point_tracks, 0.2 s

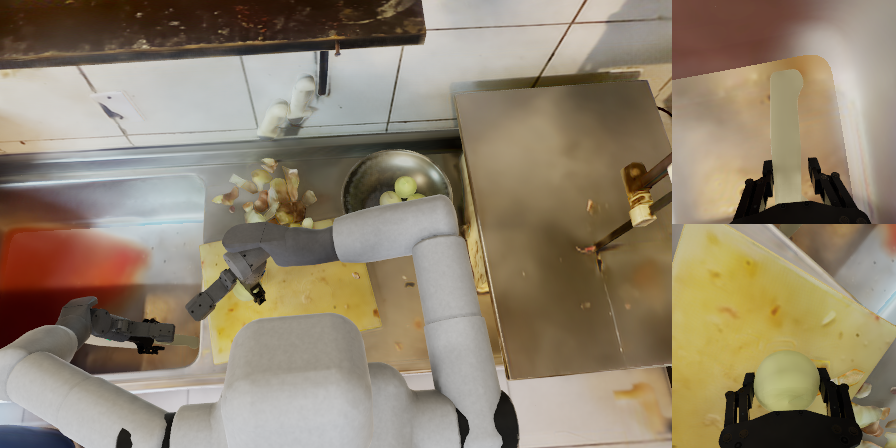R -199 140 1162, -18 33 93, -67 -73 13, 64. L -465 308 1387, 36 36 86, -6 93 -36, 36. Camera 1476, 0 -36 -93
0: (248.3, 273.6, 1.051)
1: (259.3, 301.0, 1.157)
2: (235.0, 272.9, 1.168)
10: (129.9, 331.8, 1.283)
11: (159.4, 350.6, 1.376)
12: (163.2, 329.2, 1.397)

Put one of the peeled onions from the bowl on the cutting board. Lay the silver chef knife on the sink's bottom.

0: (247.5, 274.8, 1.060)
1: (252.5, 295.0, 1.168)
2: (239.9, 280.5, 1.174)
10: (132.4, 332.4, 1.299)
11: (162.8, 343.7, 1.400)
12: (164.1, 336.2, 1.407)
